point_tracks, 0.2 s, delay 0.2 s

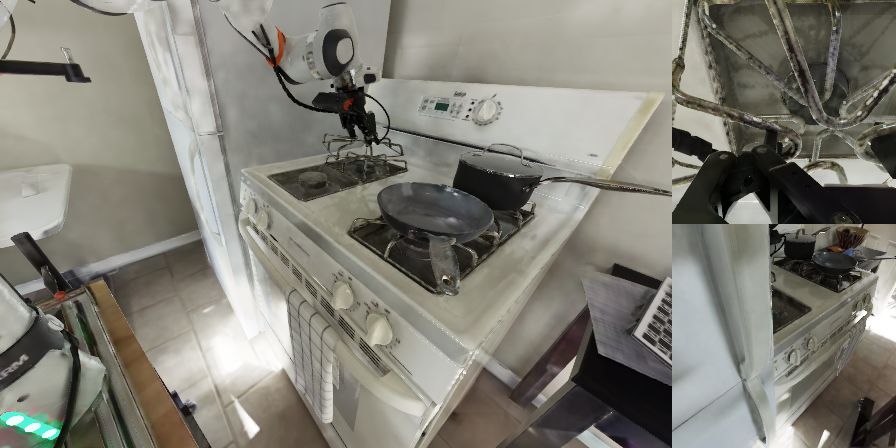R 83 -270 802, 25 70 67, -60 -44 67, 72. Camera 284, 4 -85 -53
0: (353.8, 104.7, 0.721)
1: (370.7, 145.1, 0.771)
2: (352.1, 139.3, 0.833)

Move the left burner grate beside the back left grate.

0: (359.6, 112.0, 0.758)
1: (371.7, 148.7, 0.820)
2: (361.7, 145.2, 0.856)
